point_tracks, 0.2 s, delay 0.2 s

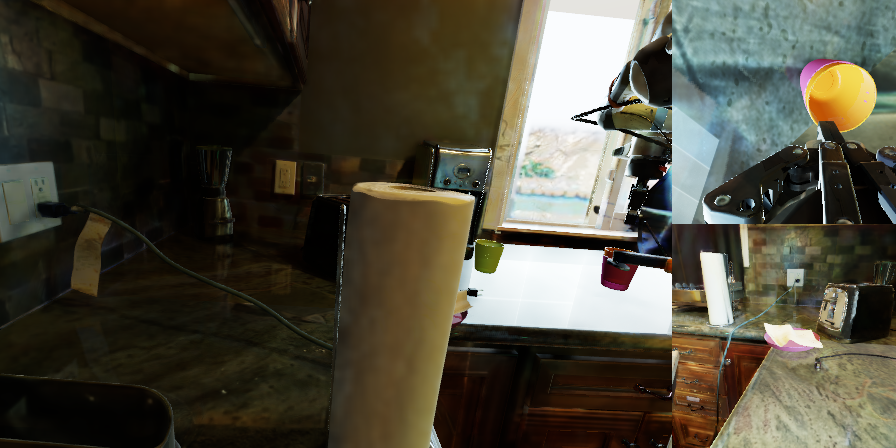R 804 -11 885, -15 98 14, -67 1 -74, 0. Camera 309, 8 -97 -22
0: (643.4, 175.8, 0.867)
1: (630.7, 219.8, 0.892)
2: (630.8, 219.8, 0.877)

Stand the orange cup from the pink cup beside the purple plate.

0: (641.4, 184.0, 0.872)
1: (629.1, 227.6, 0.907)
2: (629.1, 227.7, 0.869)
